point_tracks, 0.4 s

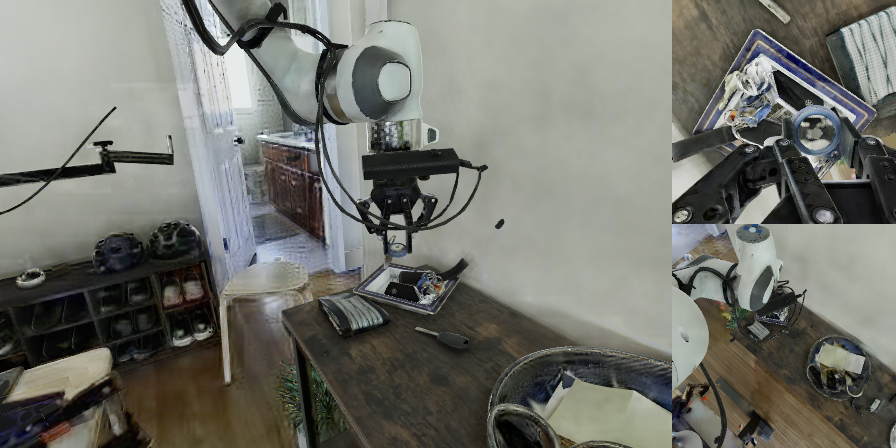R 108 40 629, 9 94 33, -100 8 4, 36. Camera 370, -7 -94 -33
0: (394.9, 180.3, 0.590)
1: (413.1, 245.7, 0.628)
2: (381.2, 248.1, 0.630)

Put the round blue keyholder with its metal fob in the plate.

0: (399.3, 177.5, 0.613)
1: (405.9, 241.5, 0.653)
2: (395.0, 242.6, 0.651)
